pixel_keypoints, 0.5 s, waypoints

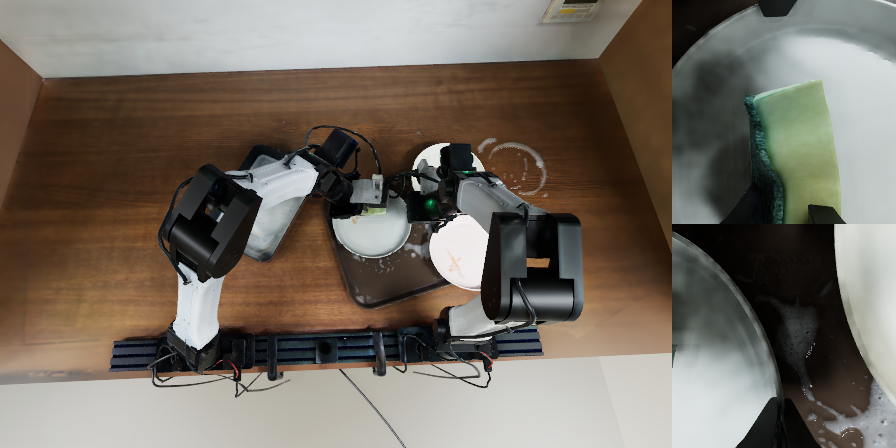R 176 -24 880, -33 16 93, 94 -2 34, 3. L 68 -33 882, 59 35 73, -12 93 -35, 18. Camera 843, -1 -36 -93

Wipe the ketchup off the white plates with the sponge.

R604469500571485501577485499 L501458454531501460533482458
